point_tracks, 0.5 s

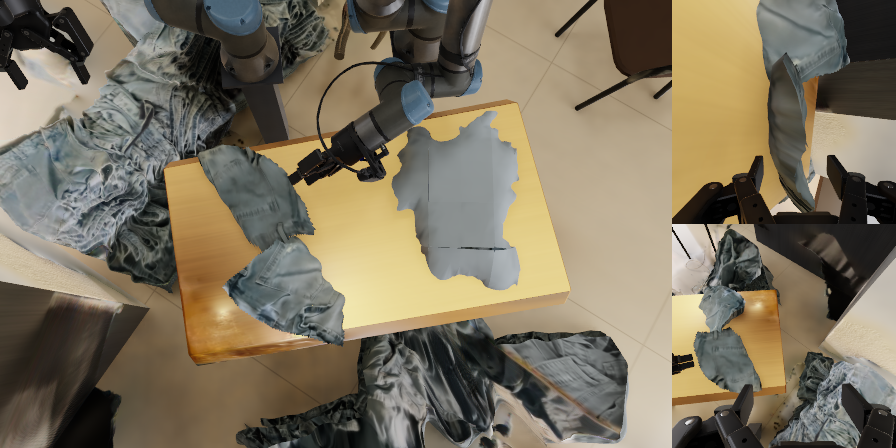R -420 -209 671, 3 62 78, -99 9 -4, 88. L -79 -97 993, -78 49 39, -42 6 -91, 69. Camera 1666, 0 -17 -98
0: (7.2, 3.7, 0.577)
1: (92.2, 81.4, 0.673)
2: (19.1, 87.4, 0.669)
10: (343.0, 150.6, 0.946)
11: (290.3, 180.0, 0.953)
12: (309.8, 181.0, 1.033)

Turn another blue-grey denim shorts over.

0: (7.4, 3.7, 0.577)
1: (92.3, 81.3, 0.673)
2: (19.2, 87.3, 0.669)
10: (336.4, 155.3, 0.954)
11: (284.8, 184.5, 0.963)
12: (303.5, 185.0, 1.038)
